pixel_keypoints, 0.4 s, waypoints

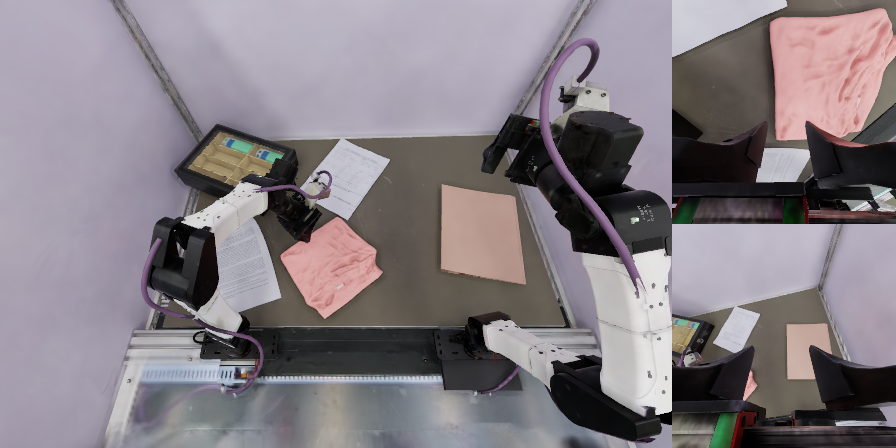R 331 -130 558, 13 -62 77, 98 20 0, 85. L -98 21 873, 44 32 84, 59 60 -54, 57. Camera 847, -4 -49 -87

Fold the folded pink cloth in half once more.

R700447500 L449504573478533569466512561
